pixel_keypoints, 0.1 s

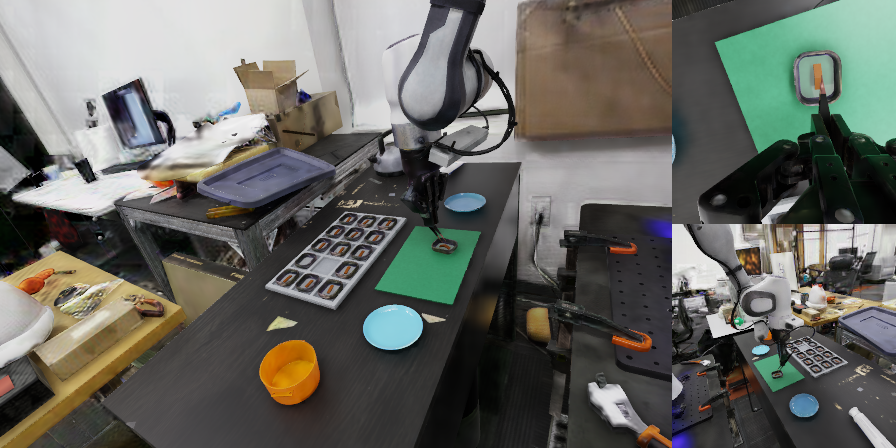R 200 -10 739, 26 87 43, -72 47 -51, 10. Camera 450, -22 -86 -47

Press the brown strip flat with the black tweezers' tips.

R586413500598489496592495503
